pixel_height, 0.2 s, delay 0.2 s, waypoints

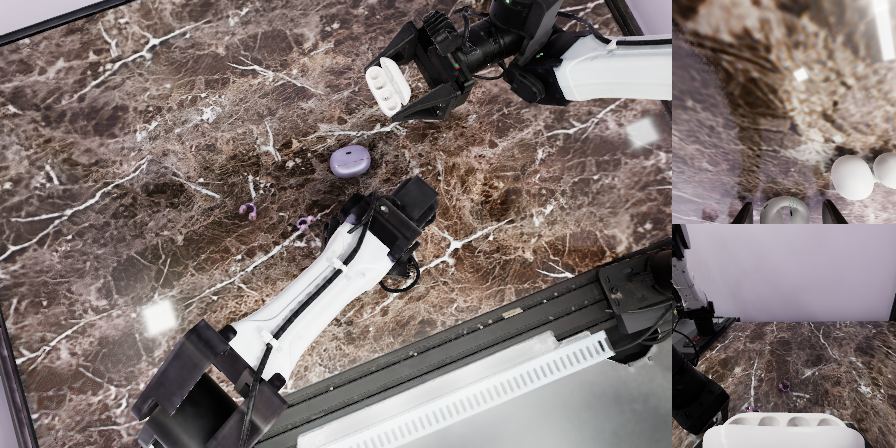R 65 577 276, -90 3 -44, -44 3 90, 69. L -5 751 83, -28 96 3, -13 -1 -99, 40. Camera 766, 0 98 18, 100 0 0

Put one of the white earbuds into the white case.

R388089190500500501495 L332259015500500500492
